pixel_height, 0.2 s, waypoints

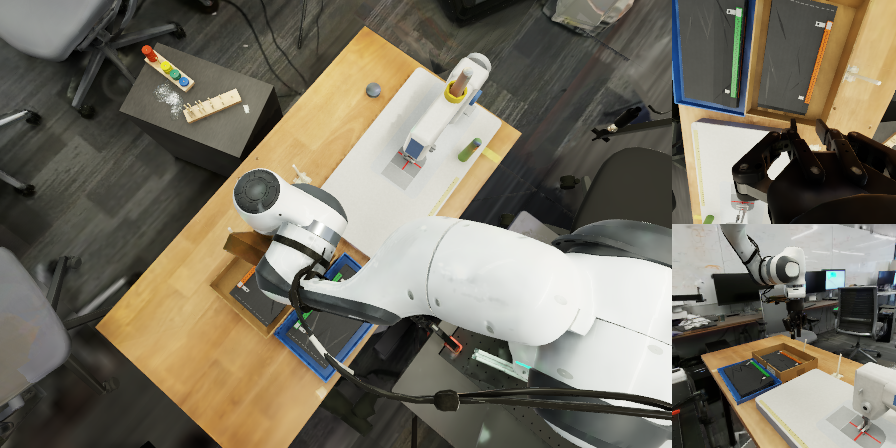R -120 837 139, -2 100 -1, -88 -1 48, 35. Camera 1007, 0 98 19, 100 0 0

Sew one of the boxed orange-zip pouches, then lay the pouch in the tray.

R270242150503515500501
